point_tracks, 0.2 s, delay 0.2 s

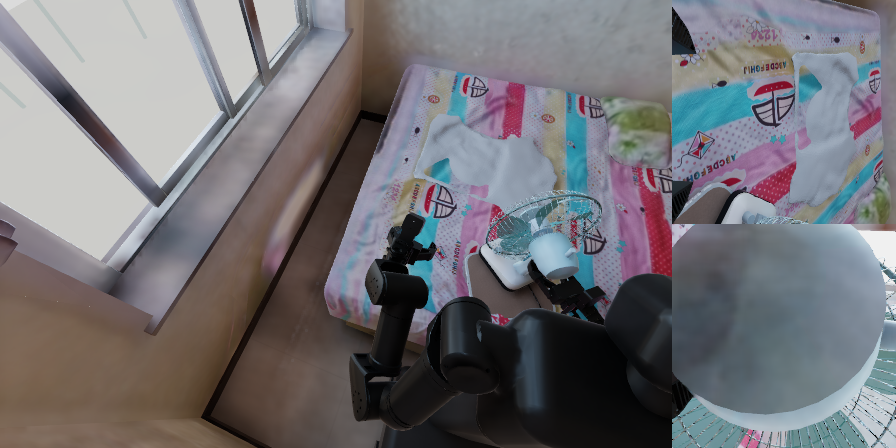R 667 118 1033, -29 -77 56, 94 -34 2, 51. L 258 39 995, 50 -27 82, 82 45 -35, 94. Camera 1164, -4 -51 -86
0: (564.9, 292.5, 0.966)
1: (529.2, 263.6, 1.033)
2: (549.3, 256.0, 1.034)
10: (405.4, 249.2, 0.896)
11: (434.4, 245.0, 0.974)
12: (401.4, 228.1, 1.015)

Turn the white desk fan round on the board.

0: (546.6, 293.4, 0.968)
1: (527.2, 259.4, 1.039)
2: (536.5, 258.6, 1.035)
